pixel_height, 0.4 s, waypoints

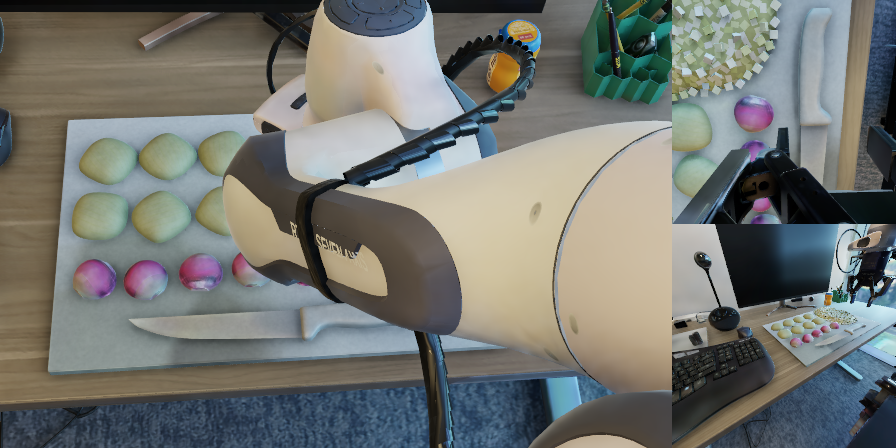R 46 721 413, 0 100 -1, 10 0 -100, 61. Camera 861, 5 84 54, 100 -6 0

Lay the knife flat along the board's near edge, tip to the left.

done
